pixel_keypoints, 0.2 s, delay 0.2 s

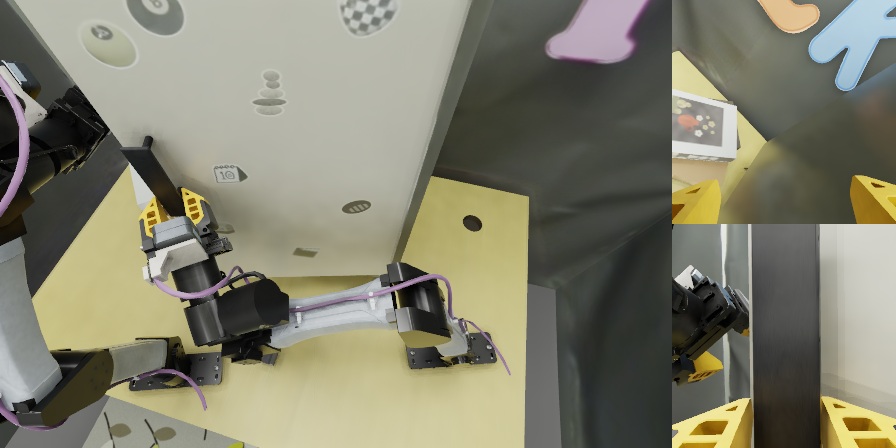R -218 -31 487, -34 -94 5, 93 -32 18, 30. L -349 -159 535, 4 -61 79, 75 -51 -43, 63. Camera 889, 0 -50 -86

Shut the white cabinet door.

R358545547337422562351418547 L208394500278309498250365502
